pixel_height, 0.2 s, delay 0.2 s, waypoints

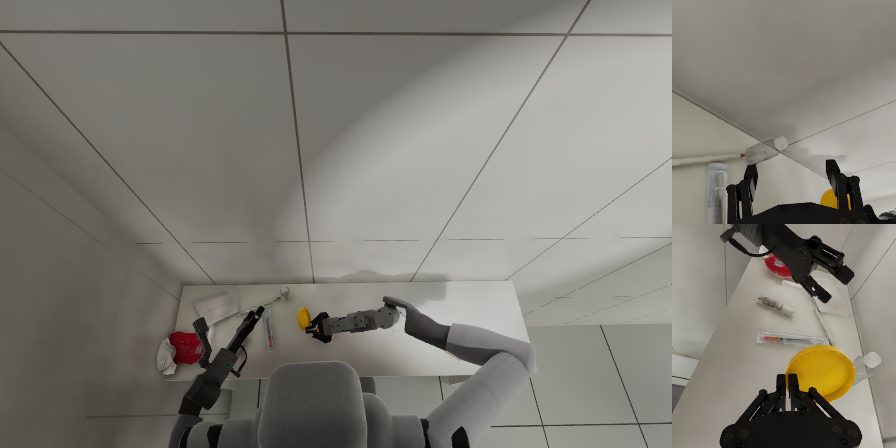R -65 1082 219, -90 43 -6, -18 -25 95, 4. L -228 1064 268, 41 20 89, 52 -85 -4, 72. Camera 1192, 2 88 48, 100 -2 0

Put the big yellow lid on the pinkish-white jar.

R309330115491513517496 L272319128495509481501
